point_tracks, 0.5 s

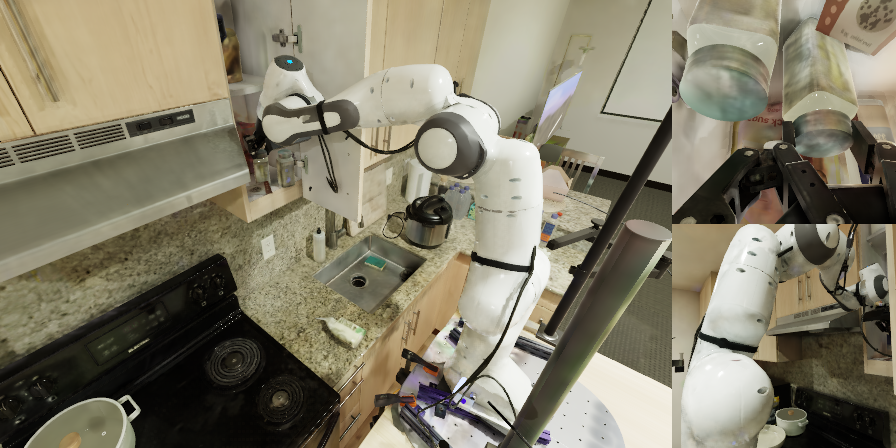R -243 -228 1038, -39 44 81, -74 38 -56, 45. Camera 1150, 0 -83 -56
0: (268.4, 127.4, 0.941)
1: (268.8, 150.4, 1.056)
2: (251.3, 155.5, 1.020)

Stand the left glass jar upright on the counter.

0: (267.0, 118.3, 0.927)
1: (262.2, 144.0, 1.031)
2: (255.4, 145.9, 1.017)
